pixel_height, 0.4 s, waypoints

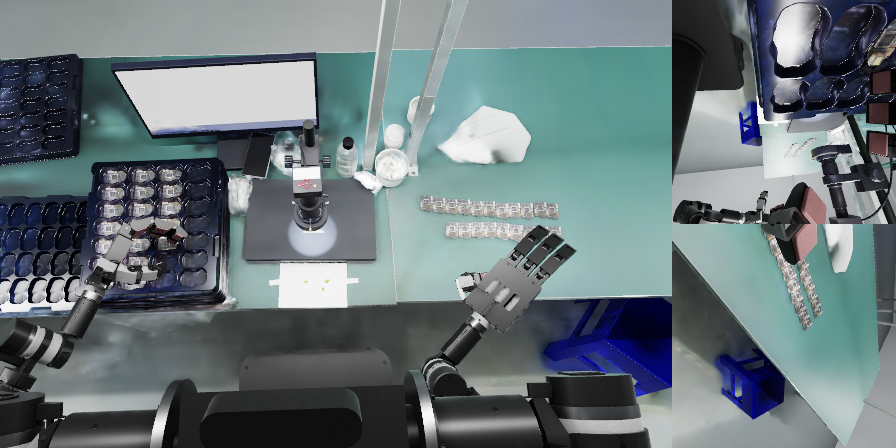R 424 1192 307, -3 36 93, 100 1 3, 117, tips -37 84 167, 68 210 227, 65 238 202, 64 257 170. L -408 1195 339, 85 -41 33, -14 -78 -62, 90, tips -28 -94 162, 4 -189 194, -1 -215 170, -1 -233 140. Camera 1466, 1 94 34, 100 -1 0

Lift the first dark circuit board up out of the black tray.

Ri500500500m500500500r500500500 L168261266500500500499t499500500i501500500m500500500r500500500
